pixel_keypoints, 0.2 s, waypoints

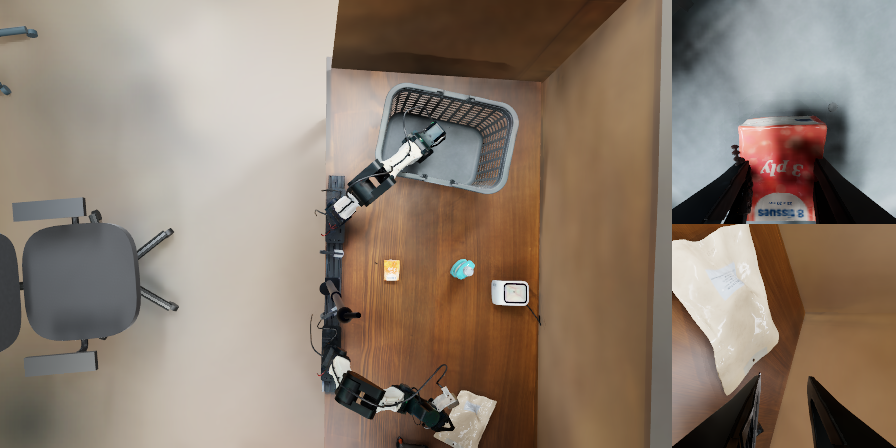R 389 694 1878, 73 53 43, 29 34 -90, 36. L 295 -279 1971, 15 -13 98, 64 77 1, 45. Camera 2009, 3 -2 -100

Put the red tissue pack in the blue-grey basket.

R589778500607789502616808497 L580385501585393501576377501
